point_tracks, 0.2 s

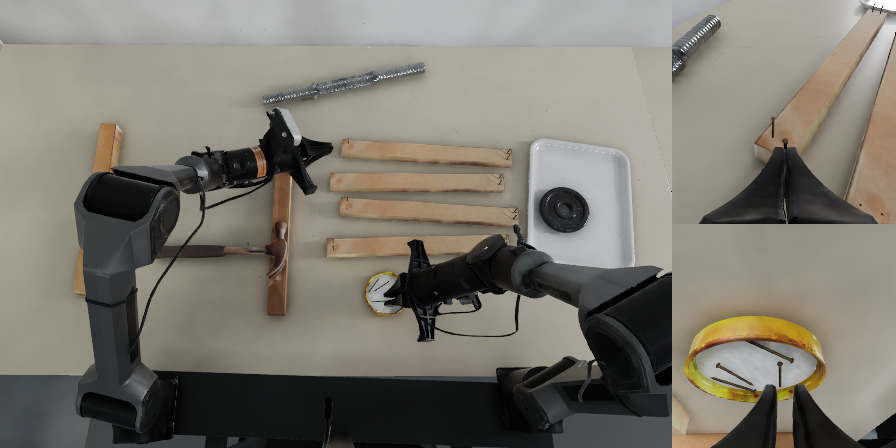R 100 130 816, -55 34 76, 5 93 -38, 9. L -22 -144 898, 83 -24 50, 43 84 -33, 0. Camera 851, 0 -34 -94
0: (443.5, 282.1, 0.724)
1: (392.6, 290.5, 0.821)
2: (394.2, 307.2, 0.810)
10: (268.1, 159.4, 0.838)
11: (327.0, 153.0, 0.895)
12: (322.5, 144.6, 0.901)

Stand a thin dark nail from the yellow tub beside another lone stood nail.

0: (438.7, 282.3, 0.730)
1: (388.9, 289.9, 0.827)
2: (390.3, 306.0, 0.817)
10: (276.0, 157.3, 0.844)
11: (333.8, 151.5, 0.902)
12: (329.3, 143.3, 0.908)
